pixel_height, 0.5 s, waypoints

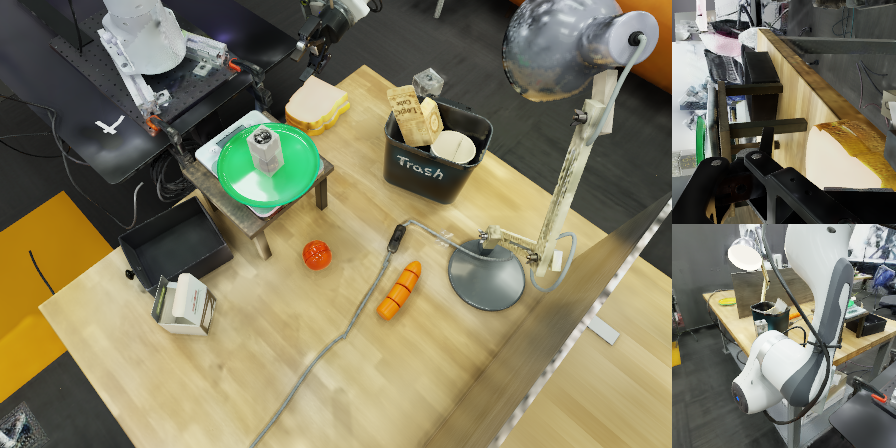R -90 738 789, -56 27 -78, 16 96 22, 80. Camera 805, 0 89 46, 100 0 0

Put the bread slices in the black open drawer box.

R312079018499501500499
